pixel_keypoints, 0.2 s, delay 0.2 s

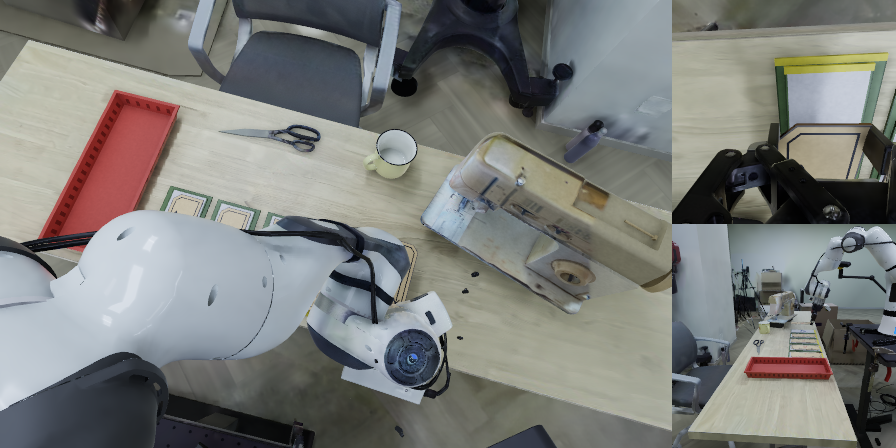R 98 185 833, 2 8 100, -95 -31 4, 68. Camera 910, 6 -33 -94

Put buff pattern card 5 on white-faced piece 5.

R549655499554643500531634498
